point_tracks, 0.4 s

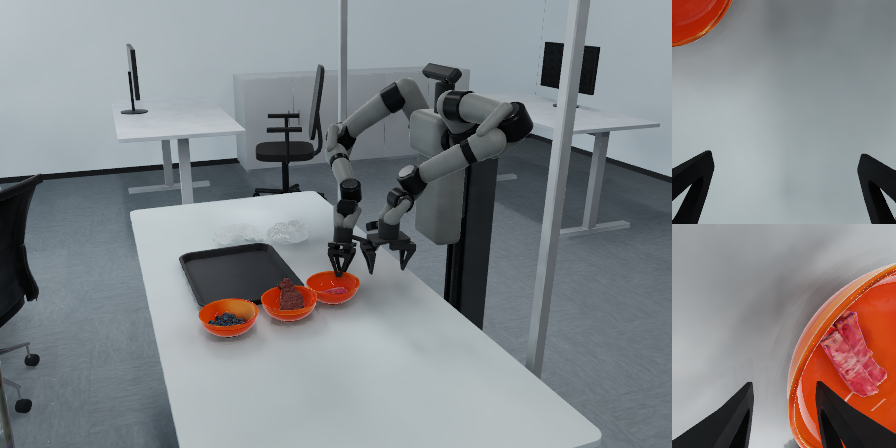R 13 144 1851, -7 100 5, -25 3 -97, 38. L 136 118 1671, -2 94 33, 94 -9 32, 89. Camera 823, 0 -94 -34
0: (343.4, 232.3, 1.845)
1: (342.8, 271.5, 1.879)
2: (338.0, 273.6, 1.823)
10: (389.0, 225.7, 1.631)
11: (405.2, 265.5, 1.689)
12: (368.0, 270.3, 1.653)

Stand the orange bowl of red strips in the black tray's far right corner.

0: (343.7, 235.1, 1.845)
1: (342.8, 274.3, 1.879)
2: (338.1, 276.4, 1.821)
10: (389.0, 225.7, 1.631)
11: (405.2, 265.5, 1.689)
12: (368.0, 270.3, 1.654)
